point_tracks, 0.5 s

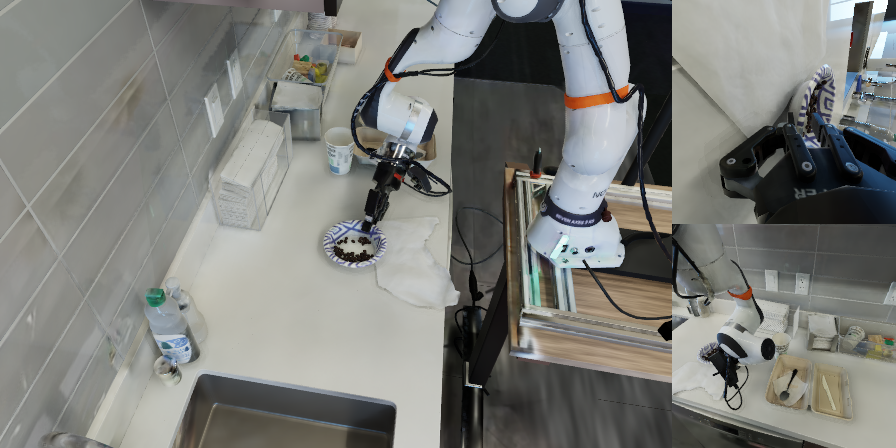R 81 10 1299, -37 93 -6, -29 -17 -94, 28. Camera 994, 0 -68 -73
0: (385.5, 184.0, 1.306)
1: (370.5, 229.7, 1.322)
2: (366.1, 226.5, 1.276)

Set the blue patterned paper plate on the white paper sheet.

0: (382.3, 189.3, 1.316)
1: (366.2, 234.0, 1.324)
2: (363.1, 231.7, 1.291)
